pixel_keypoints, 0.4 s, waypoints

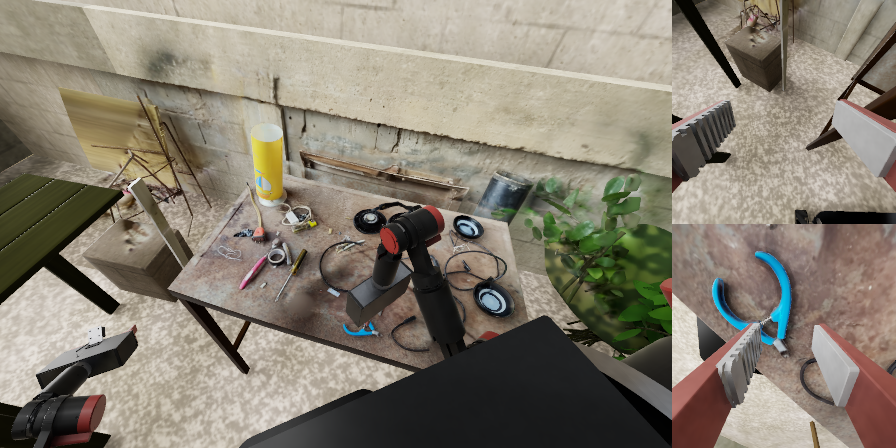R 89 221 660, -1 67 74, 81 -43 41, 35. L -573 290 711, -30 -7 95, 93 -26 28, 70. Base. Head -20 48. Camera 684, 2 -68 -74

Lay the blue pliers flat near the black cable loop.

R536592524521638519540618523 L257703500 B500500500 E500500
